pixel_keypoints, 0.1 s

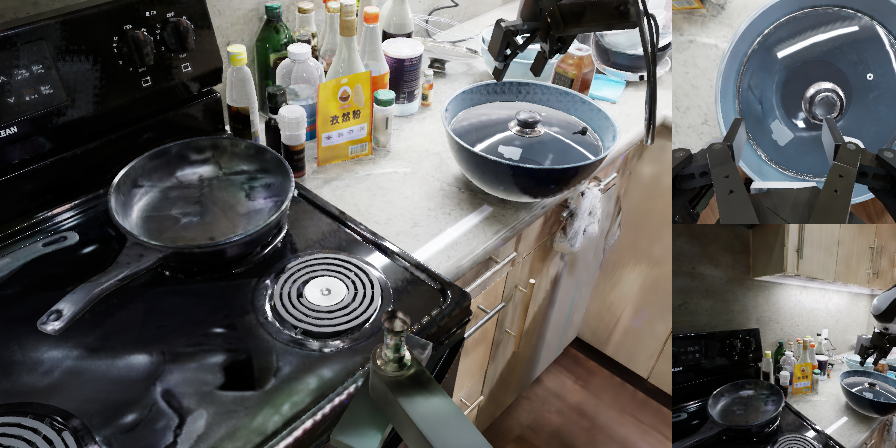R 287 -239 1001, -15 60 78, 93 -17 31, 66. Camera 667, 0 -78 -63

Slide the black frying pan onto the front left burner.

R695191476642294478689292472
